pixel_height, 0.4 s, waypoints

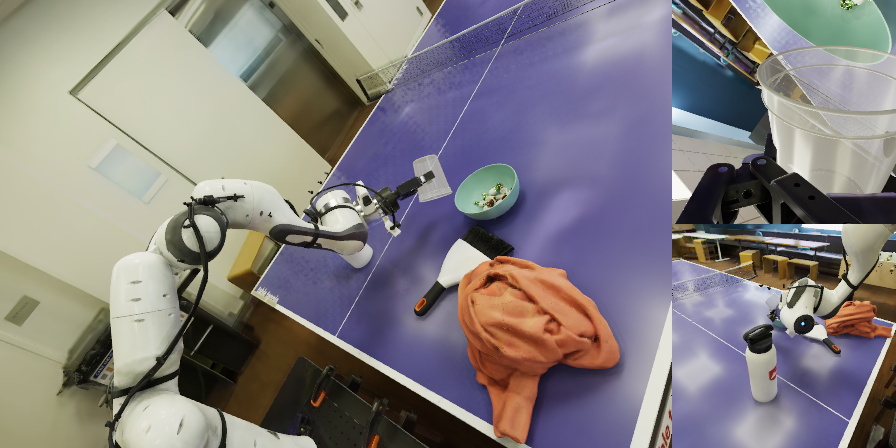R -151 555 874, 95 25 18, -30 58 76, 77. Camera 718, -41 45 79, 74 68 0

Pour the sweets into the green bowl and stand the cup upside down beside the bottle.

R406200167507499501460
